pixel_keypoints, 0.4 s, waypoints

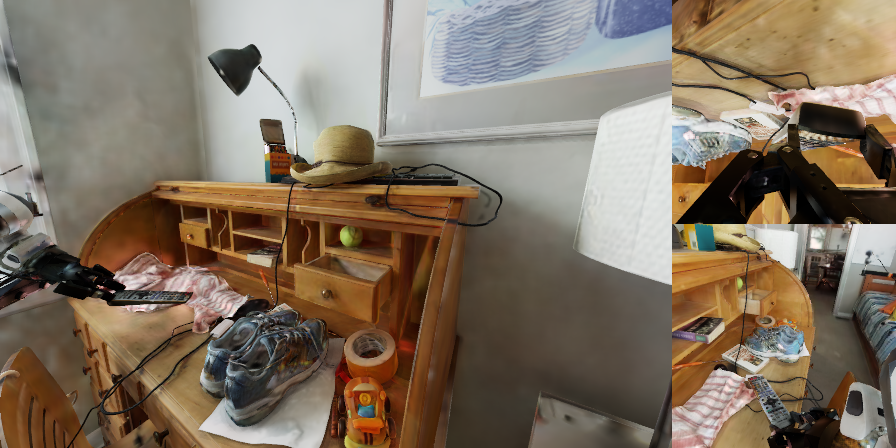R -599 187 634, 75 57 34, -31 -15 94, 50. Camera 438, 1 -98 -19

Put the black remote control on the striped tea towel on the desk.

R226590565273618594279612534
